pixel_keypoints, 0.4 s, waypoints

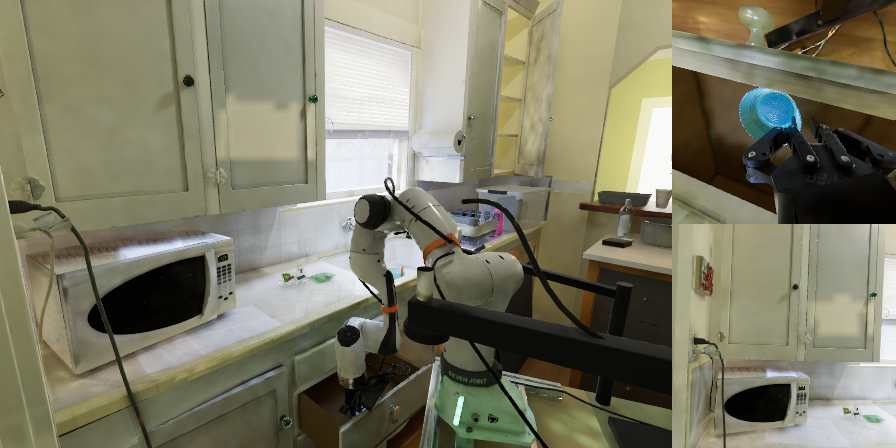R 67 628 1140, 9 90 43, -59 39 -70, 30. Camera 549, 0 -98 -21

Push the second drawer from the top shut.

R520721436525749445522758464
